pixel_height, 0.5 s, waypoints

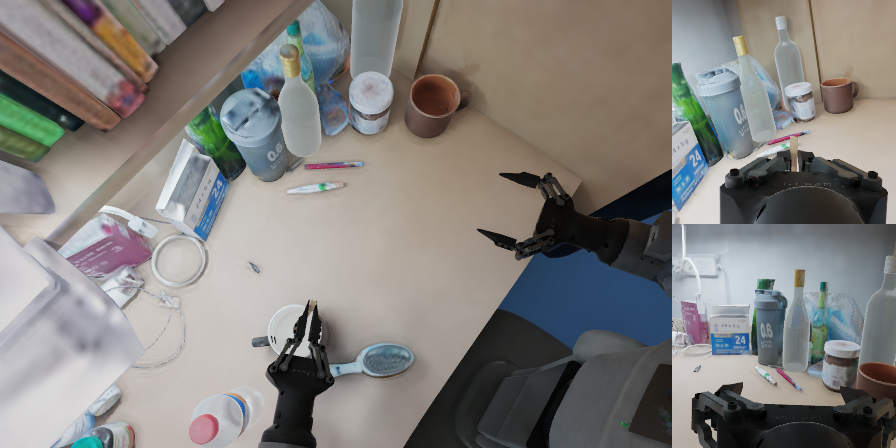R 241 654 237, -88 23 42, 44 1 90, 103. L -41 654 69, 12 30 95, 96 21 -19, 9. Camera 800, -1 96 29, 100 1 0

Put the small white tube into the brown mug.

L310307147500500501515
